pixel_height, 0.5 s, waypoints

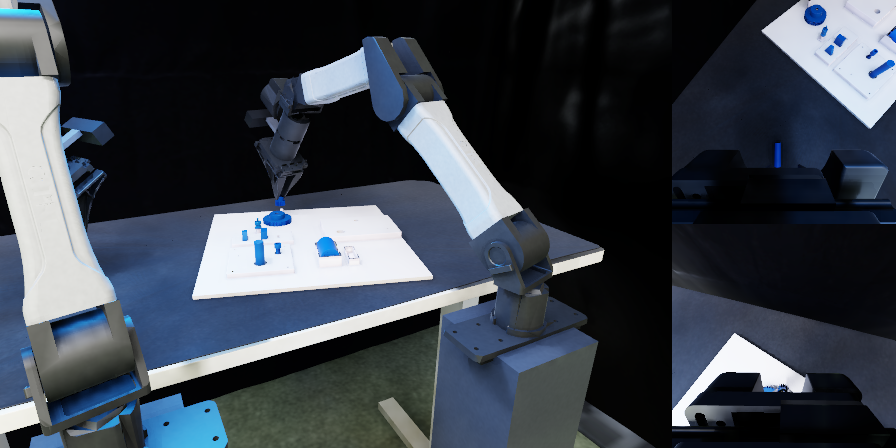R -126 284 960, -38 81 45, 76 0 64, 12. L -420 262 653, 27 86 43, 83 2 -56, 40. Camera 344, 0 35 94, 100 1 0

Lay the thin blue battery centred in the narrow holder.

R280194060500500500488 L072249062498501499501
